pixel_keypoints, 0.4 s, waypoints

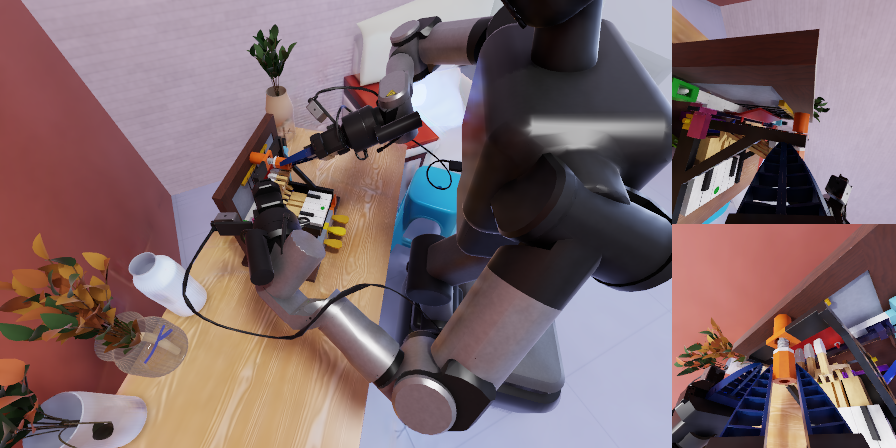R -119 -148 689, -92 32 23, 18 -17 97, 27. L -170 -89 657, -34 -60 72, -10 -74 -66, 0. Camera 796, -1 -56 -83

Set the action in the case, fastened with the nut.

R495383501449409520452411482 L438487499427439500430449500
